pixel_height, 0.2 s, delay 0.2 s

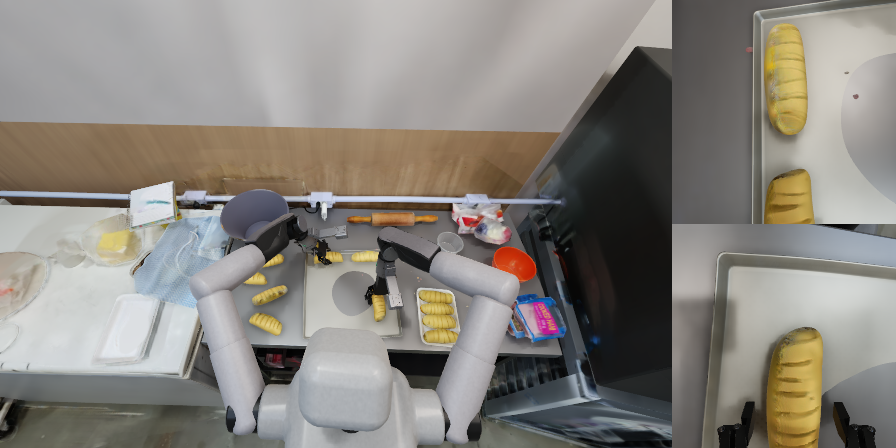R 159 987 427, -4 97 -26, -99 -6 -9, 64. L -31 984 617, 42 90 14, 3 14 -99, 51. Camera 1018, 0 78 62, 100 0 0

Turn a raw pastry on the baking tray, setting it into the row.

R379300029500501500486 L327253055500500501497
